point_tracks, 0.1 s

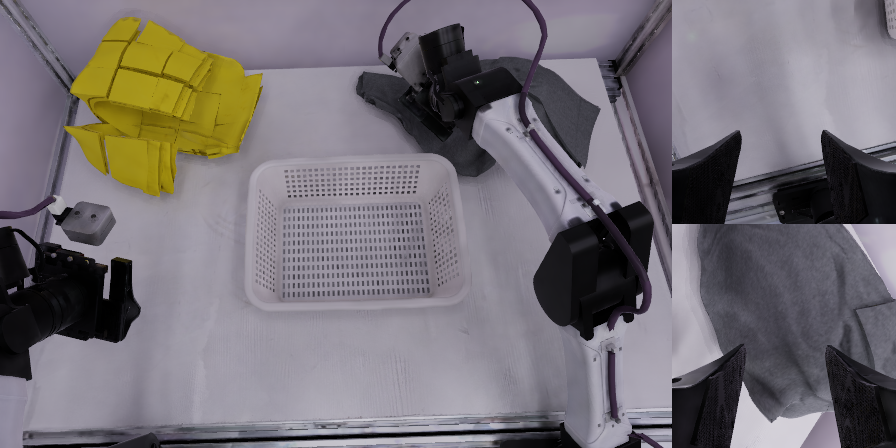R 205 -201 862, 8 -30 95, 64 -71 -28, 63. L -301 104 674, 15 -17 97, 97 19 -12, 63. Camera 856, -1 -40 -92
0: (467.4, 112.9, 0.748)
1: (438.8, 125.1, 0.874)
2: (473.4, 87.2, 0.850)
10: (46.8, 337.1, 0.557)
11: (139.4, 308.8, 0.669)
12: (81.9, 295.6, 0.679)

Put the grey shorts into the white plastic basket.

0: (462.2, 116.6, 0.755)
1: (437.4, 130.9, 0.881)
2: (470.7, 91.5, 0.857)
10: (46.8, 337.1, 0.557)
11: (139.6, 308.8, 0.669)
12: (81.7, 295.6, 0.679)
